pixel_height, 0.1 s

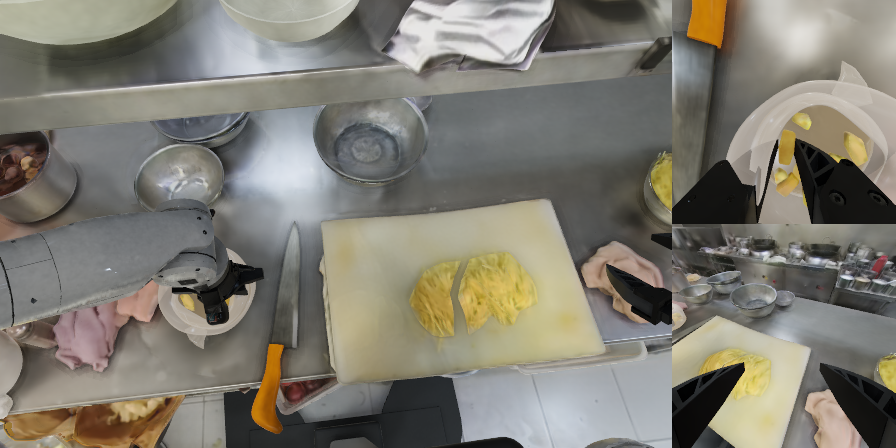R 420 546 199, -40 58 71, 87 -1 50, 89. L -197 759 206, 0 100 0, -98 0 -19, 27. Camera 773, 0 91 42, 100 0 0

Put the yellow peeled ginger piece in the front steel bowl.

L230295014500500500496
